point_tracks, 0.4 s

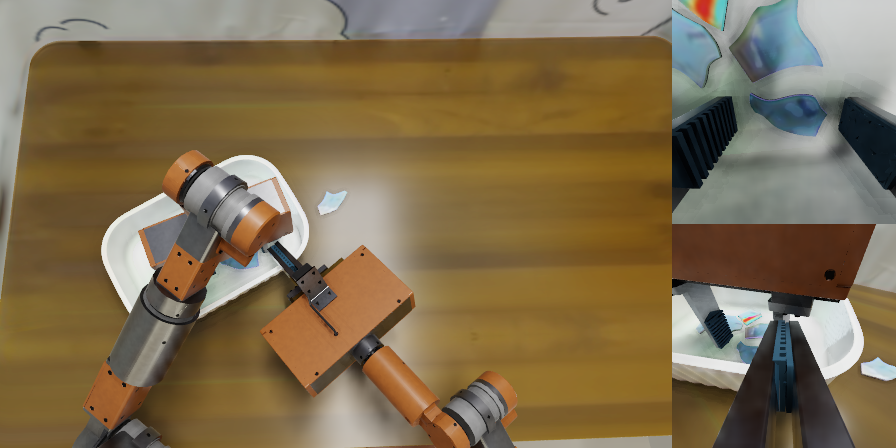R -69 40 707, -63 -61 49, 76 -62 21, 0. L -135 40 755, -3 28 96, 92 -38 14, 68. Camera 768, 3 -27 -96
0: (341.6, 321.6, 0.649)
1: (274.7, 260.7, 0.705)
2: (287.0, 250.6, 0.709)
10: (220.8, 230.3, 0.640)
11: (266.0, 241.7, 0.761)
12: (204.5, 266.8, 0.749)

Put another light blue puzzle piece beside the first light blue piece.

0: (341.6, 321.6, 0.649)
1: (274.7, 260.8, 0.705)
2: (287.1, 250.7, 0.709)
10: (223.5, 233.8, 0.645)
11: (267.9, 244.6, 0.767)
12: (206.8, 269.6, 0.755)
